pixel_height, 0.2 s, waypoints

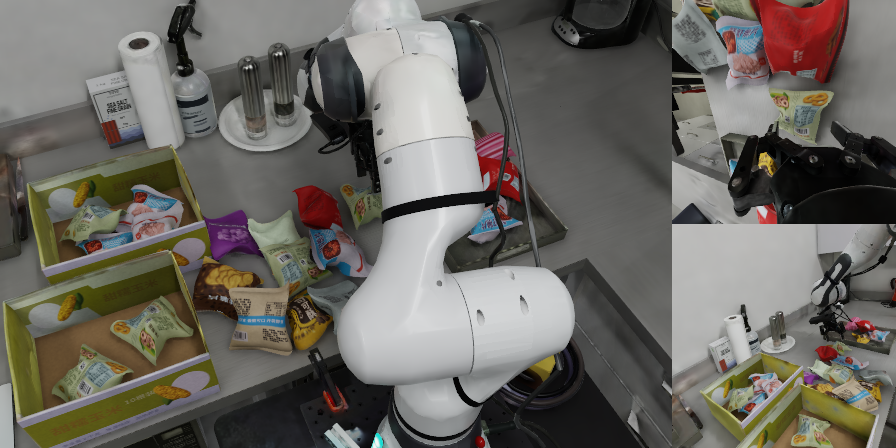R 62 1046 992, 7 94 -33, -31 33 89, 88. Camera 1103, -1 76 65, 100 1 0

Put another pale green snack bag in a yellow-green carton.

R369191047500502500499
